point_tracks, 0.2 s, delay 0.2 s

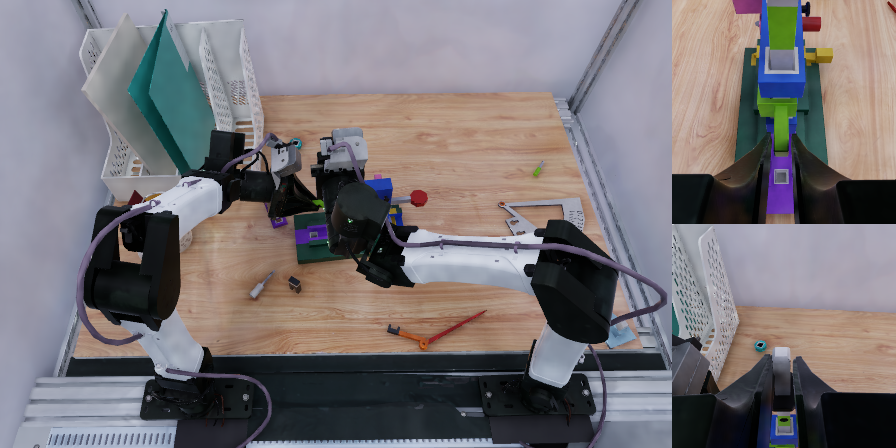R -5 -121 815, -12 -88 45, 99 -10 6, 12. L -44 -43 942, 96 5 28, 11 83 -55, 10. Camera 920, -1 -53 -85
0: (341.9, 214.6, 0.761)
1: (323.7, 153.2, 0.814)
2: (342.4, 151.5, 0.816)
10: (251.2, 197.7, 0.909)
11: (313.9, 208.1, 0.934)
12: (312.6, 195.8, 0.950)

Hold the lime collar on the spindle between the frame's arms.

0: (342.7, 213.9, 0.759)
1: (327.7, 152.2, 0.813)
2: (339.5, 151.0, 0.814)
10: (251.6, 197.9, 0.909)
11: (314.0, 206.4, 0.936)
12: (313.2, 198.1, 0.947)
